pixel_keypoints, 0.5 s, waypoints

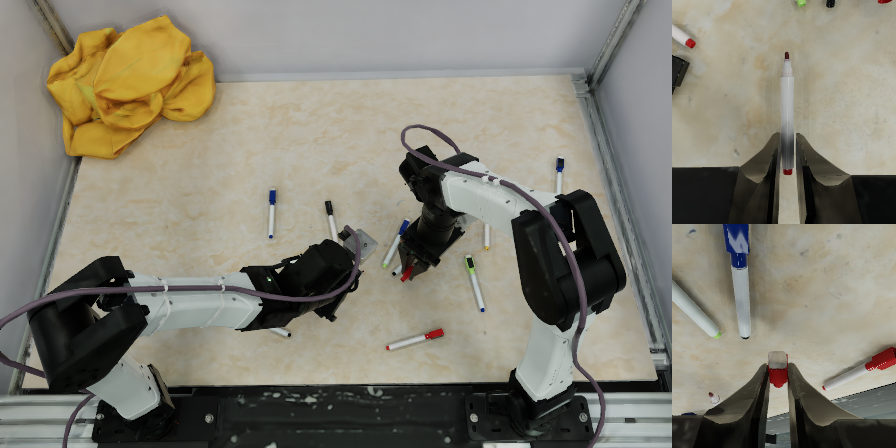R 138 82 1007, -3 53 85, 71 61 -36, 12. L 7 121 988, 49 -9 87, 73 59 -35, 8. Camera 975, -3 -48 -87

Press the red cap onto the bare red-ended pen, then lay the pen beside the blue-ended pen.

R544473528535524523542534527 L454606511495590510487580507
